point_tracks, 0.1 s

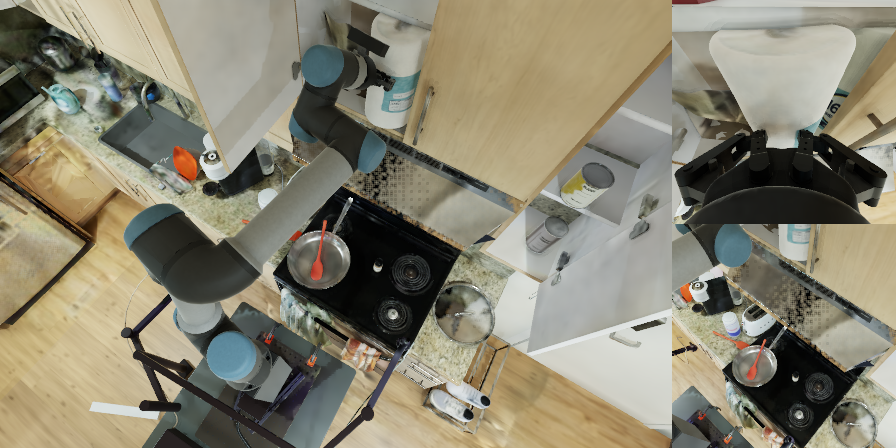R 116 -377 946, 51 -25 82, 76 58 -30, 41. Camera 1825, 0 -46 -89
0: (359.9, 72.3, 0.848)
1: (372.0, 70.7, 0.956)
2: (391.1, 81.9, 0.937)

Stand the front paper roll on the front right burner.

0: (354.6, 77.1, 0.841)
1: (373.5, 78.7, 0.943)
2: (380.3, 82.6, 0.936)
